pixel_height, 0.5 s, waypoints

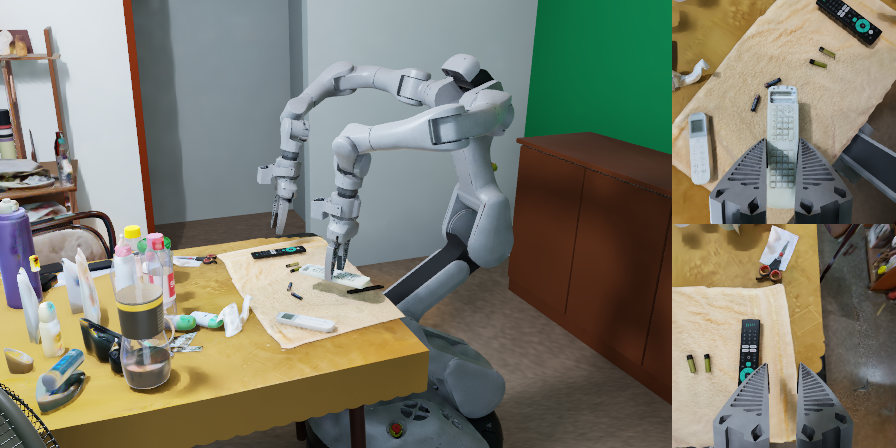R -199 753 2030, -19 98 -8, -35 0 94, 53. L -4 751 1657, -13 99 7, 49 0 87, 55. Camera 827, 0 34 94, 100 0 0

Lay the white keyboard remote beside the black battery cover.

R277227074500500499499 L348259066500560499496
